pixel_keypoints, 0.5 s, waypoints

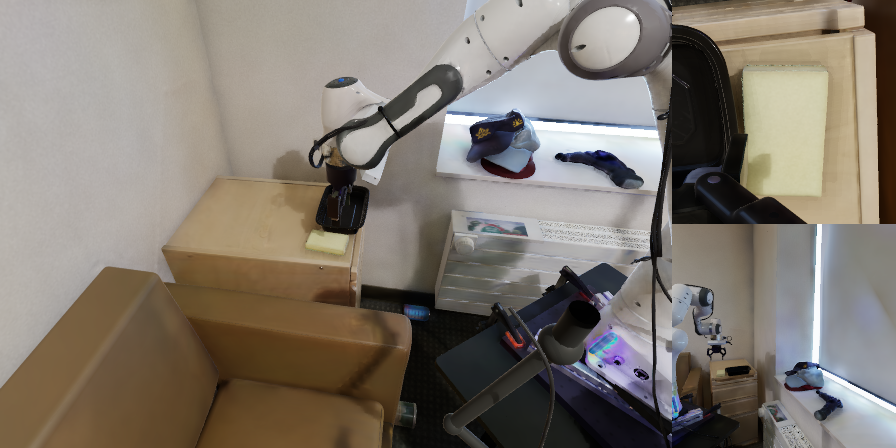R 14 -23 994, 1 76 65, -29 62 -73, 89. Camera 776, 0 -76 -65

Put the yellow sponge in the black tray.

R521475552524508547514546551
